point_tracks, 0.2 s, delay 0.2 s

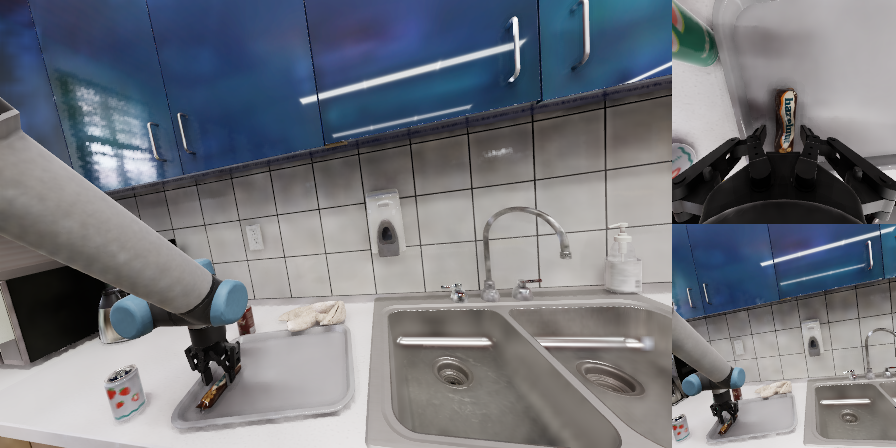R -295 387 535, 14 98 11, 98 -12 -15, 53. Camera 429, -14 -98 -11
0: (209.1, 333.6, 0.523)
1: (206.0, 378.0, 0.541)
2: (232.1, 377.7, 0.530)

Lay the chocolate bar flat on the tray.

0: (209.3, 334.1, 0.523)
1: (215.6, 378.2, 0.538)
2: (222.7, 378.1, 0.535)
